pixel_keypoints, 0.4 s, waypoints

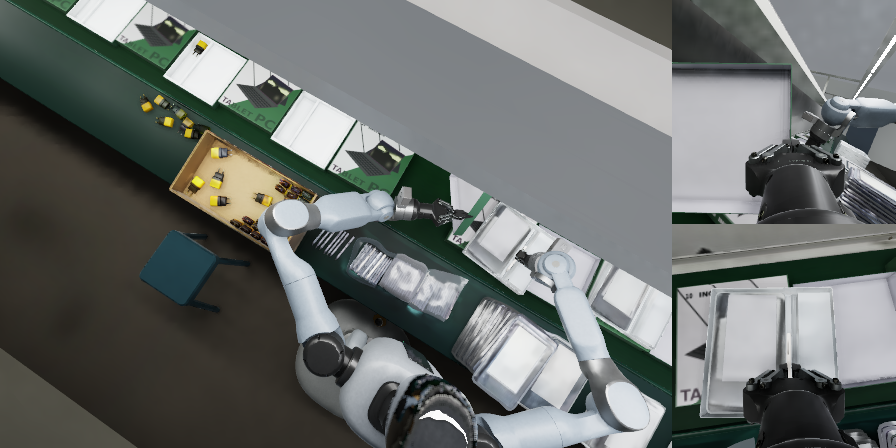R 671 128 1279, 14 2 99, 78 62 -12, 8. L 431 -26 1111, 99 12 -2, -11 86 -49, 2. Camera 1368, 0 -19 -98

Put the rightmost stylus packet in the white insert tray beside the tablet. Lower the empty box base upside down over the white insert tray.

R690557519675551517678555518 L596482500633490502633486498
